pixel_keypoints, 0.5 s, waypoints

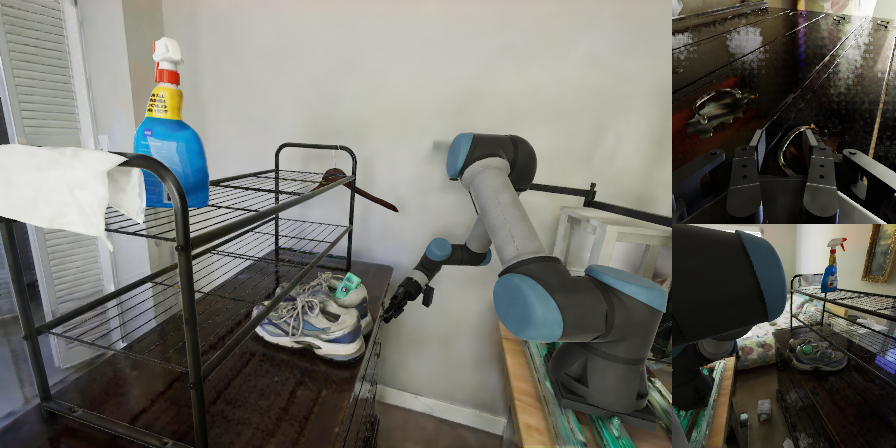R 173 304 1086, -67 56 -49, -10 -72 -69, 35. Camera 447, 5 -96 -26

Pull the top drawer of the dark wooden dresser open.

R572600500552638489552633511
